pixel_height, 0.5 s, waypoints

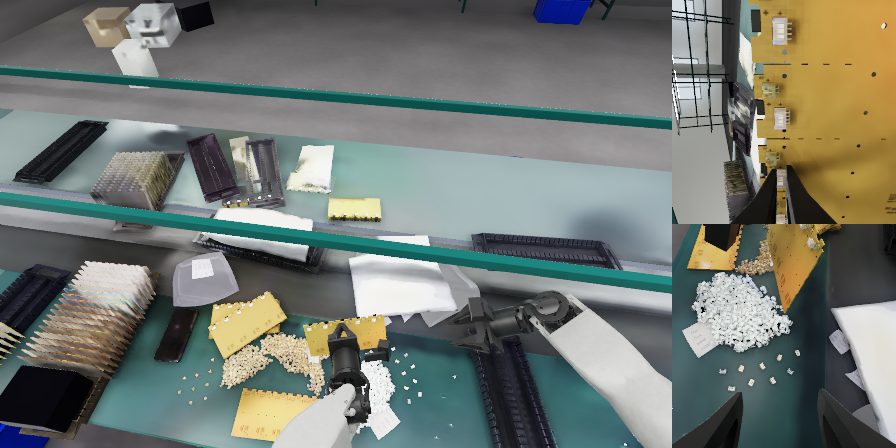R 272 751 314, -77 64 6, 7 0 100, 47. L 12 789 344, -5 39 92, 13 91 -38, 6. Base. Camera 965, 0 76 66, 100 0 0

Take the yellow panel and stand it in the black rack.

R454333215500500500499 L376337195527511506494 B500500500
